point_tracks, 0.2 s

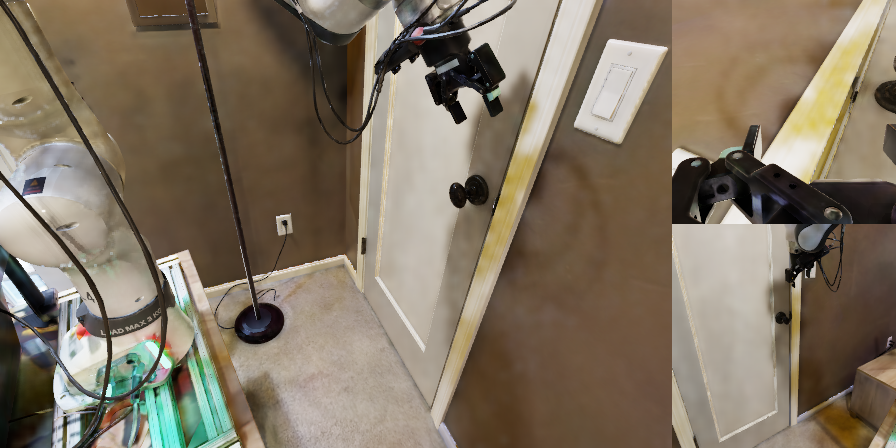R 241 -176 577, 52 81 27, -26 -15 96, 89. Camera 1285, -1 -81 -59
0: (447.9, 52.5, 0.545)
1: (502.1, 114.5, 0.525)
2: (459.3, 123.9, 0.629)

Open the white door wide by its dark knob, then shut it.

0: (430.5, 73.7, 0.602)
1: (482.1, 125.8, 0.566)
2: (445.8, 140.2, 0.672)
